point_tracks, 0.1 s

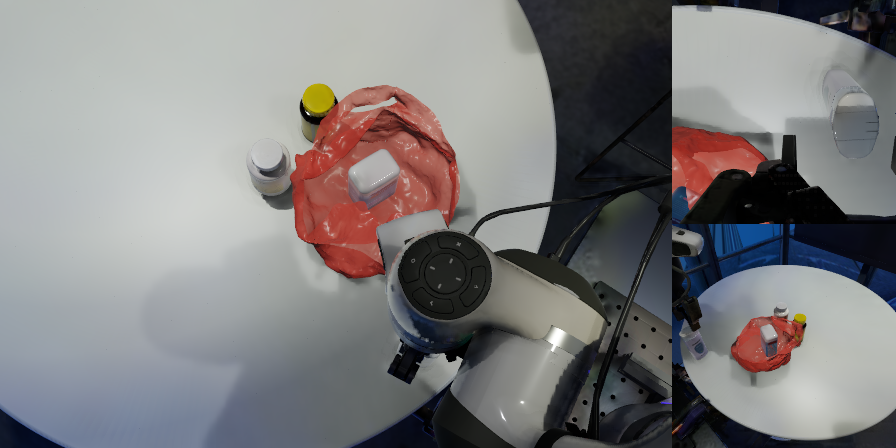R 99 115 1037, 4 23 97, -47 86 -18, 60. Camera 1184, 0 -25 -97
0: (431.7, 313.3, 0.920)
1: (441.7, 296.1, 1.044)
2: (409.1, 359.4, 1.030)

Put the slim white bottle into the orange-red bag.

0: (434.0, 323.1, 0.924)
1: (437.9, 305.5, 1.049)
2: (411.2, 371.0, 1.031)
